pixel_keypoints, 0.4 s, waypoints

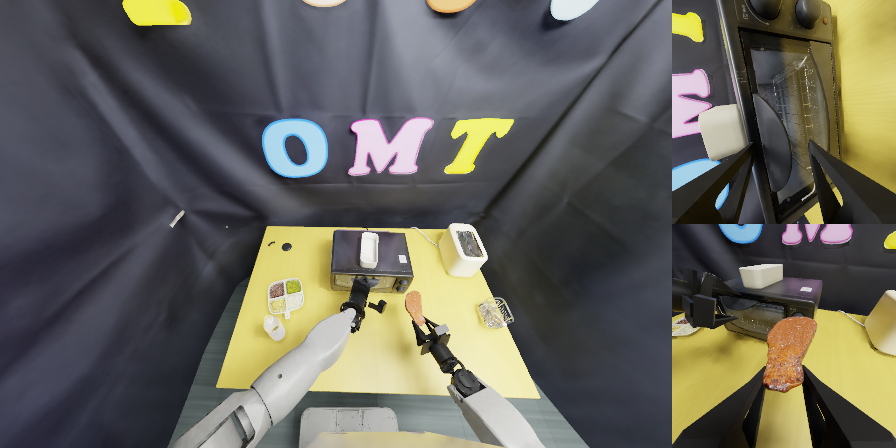R 305 357 782, -30 -51 81, 95 -24 20, 41. L 114 250 884, 34 -31 89, -17 91 38, 62. Base. Camera 995, 0 -66 -75

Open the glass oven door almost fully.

R606695500581647505585645495 L520615504526596498530580509 B500500500
